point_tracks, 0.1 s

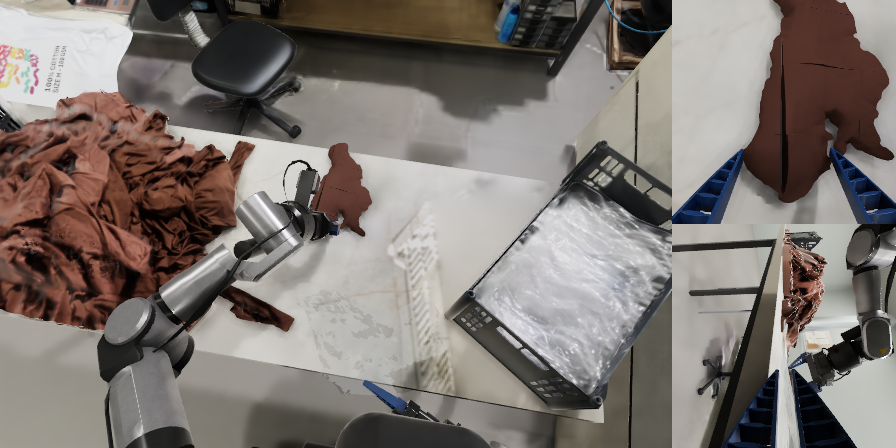R 68 326 915, -81 -52 28, -4 -43 -90, 12. L -47 -4 1054, 23 -8 97, 97 13 -21, 85. Camera 988, 0 -40 -92
0: (420.7, 423.8, 0.881)
1: (369.4, 386.5, 0.930)
2: (369.8, 384.8, 0.901)
10: (299.9, 227.1, 0.938)
11: (337.4, 225.5, 1.043)
12: (294.2, 219.5, 1.065)

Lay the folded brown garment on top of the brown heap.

0: (420.7, 423.9, 0.881)
1: (369.5, 386.2, 0.924)
2: (369.7, 385.1, 0.906)
10: (300.3, 227.5, 0.937)
11: (333.8, 225.4, 1.044)
12: (298.5, 220.4, 1.063)
